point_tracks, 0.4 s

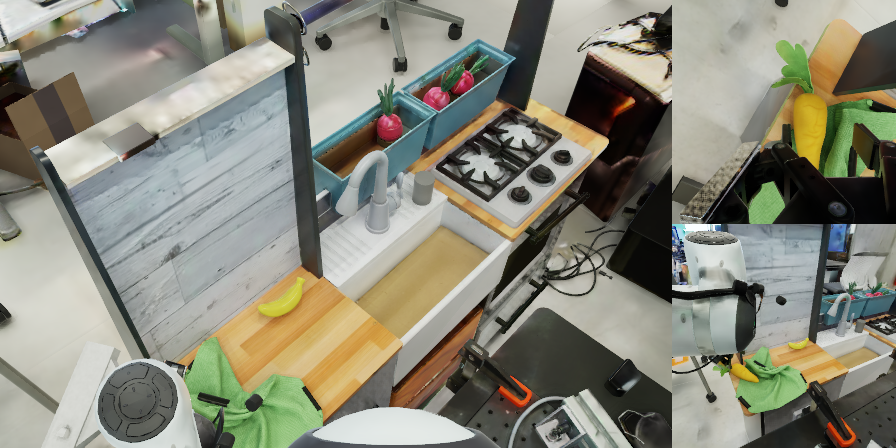R -244 276 843, -20 35 91, 23 -89 39, 54. Camera 910, 0 -65 -76
0: (156.0, 415.1, 0.733)
1: (153.1, 447.2, 0.828)
2: (171.2, 393.9, 0.857)

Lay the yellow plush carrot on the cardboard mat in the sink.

0: (158.2, 418.4, 0.775)
1: (154.9, 449.6, 0.870)
2: (170.7, 398.7, 0.899)
